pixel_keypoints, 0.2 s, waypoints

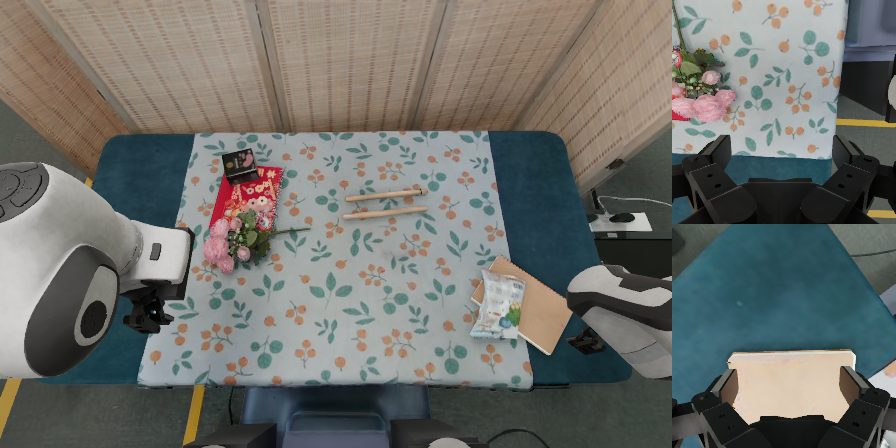R 546 225 775, 1 40 92, -63 72 -30, 84. L -271 110 575, -1 42 91, 1 91 -42, 85. Camera 878, -1 -41 -91

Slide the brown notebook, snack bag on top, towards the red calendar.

R783651531754634527734692525
